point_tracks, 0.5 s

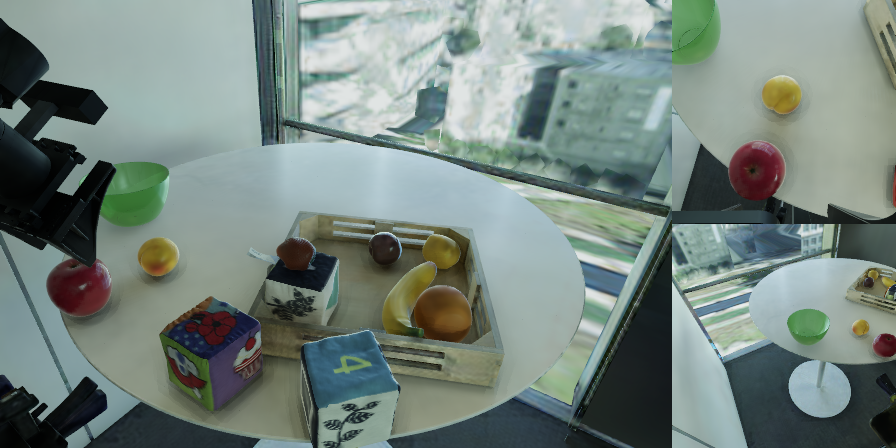R -320 30 478, 14 47 87, 93 24 -29, 74. Camera 402, 3 -86 -50
0: (-34.5, 194.7, 0.374)
1: (32.2, 239.8, 0.491)
2: (91.7, 260.8, 0.465)

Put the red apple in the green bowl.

0: (-58.8, 197.5, 0.371)
1: (10.5, 243.2, 0.488)
2: (74.8, 258.4, 0.466)
